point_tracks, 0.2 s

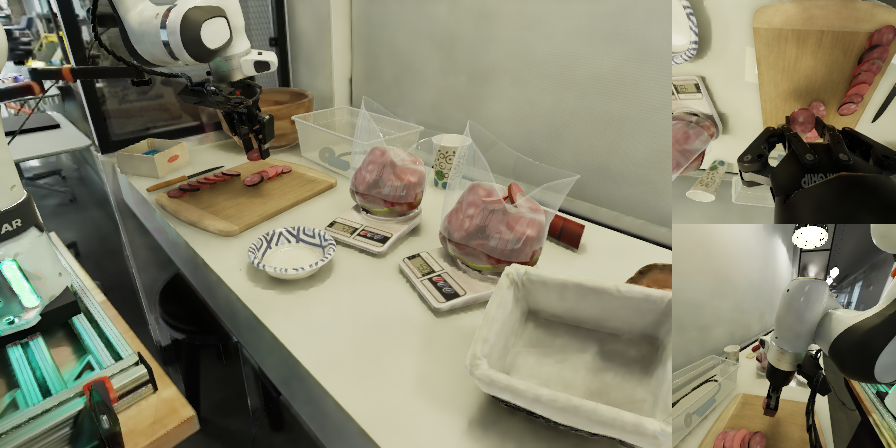R -174 -159 956, 15 80 58, -77 -27 57, 48. Camera 416, -3 -88 -47
0: (242.3, 99.4, 0.886)
1: (267.8, 154.8, 0.936)
2: (247.1, 149.3, 0.975)

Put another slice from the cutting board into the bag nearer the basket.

0: (246.9, 97.0, 0.863)
1: (266.3, 152.2, 0.925)
2: (257.6, 149.9, 0.941)
